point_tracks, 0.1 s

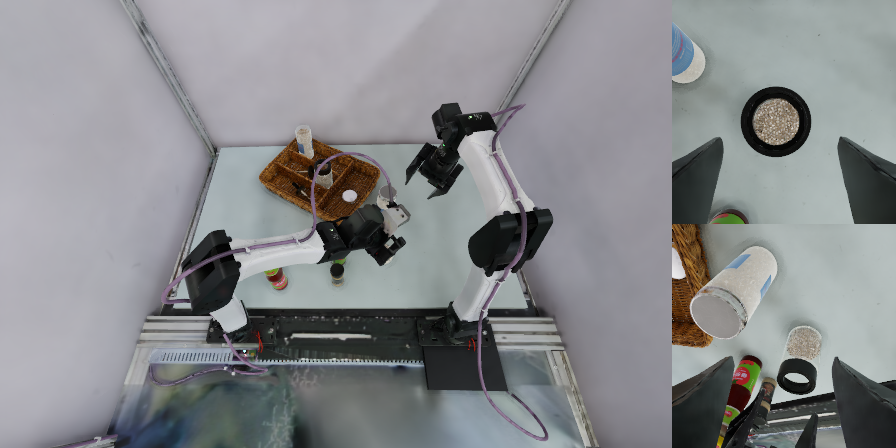R 248 -108 785, -4 26 96, 80 58 -12, 70. L 142 48 779, 72 -7 69, 49 75 -44, 83. Camera 848, -2 -50 -87
0: (437.1, 168.3, 0.669)
1: (407.5, 178.7, 0.790)
2: (433.4, 196.0, 0.779)
10: (357.5, 245.4, 0.696)
11: (395.2, 254.6, 0.757)
12: (374.8, 227.1, 0.802)

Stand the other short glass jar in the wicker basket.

0: (440.3, 169.9, 0.658)
1: (410.0, 180.1, 0.780)
2: (436.0, 198.1, 0.768)
10: (359.0, 245.4, 0.705)
11: (396.4, 253.6, 0.765)
12: (375.5, 226.7, 0.811)
